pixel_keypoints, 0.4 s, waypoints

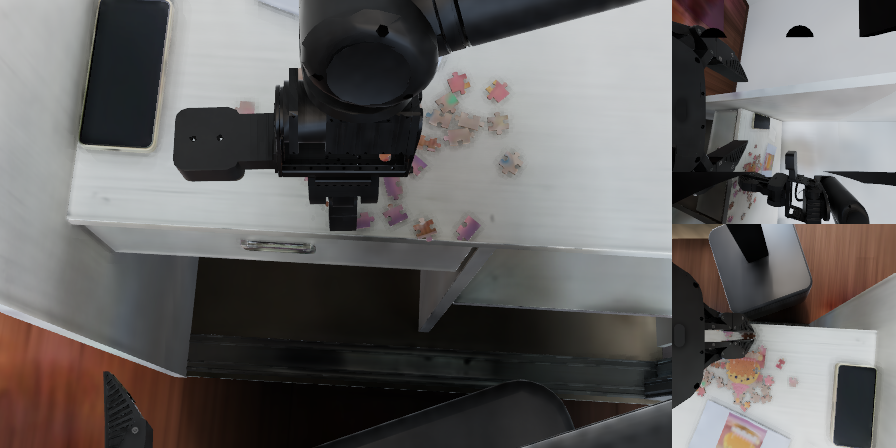R 6 -22 803, 1 25 97, -1 -97 25, 14. L -227 108 632, -14 -86 49, 99 -13 6, 108. Camera 797, 0 -25 -97

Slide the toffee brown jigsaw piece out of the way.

R490421497490500498493455497
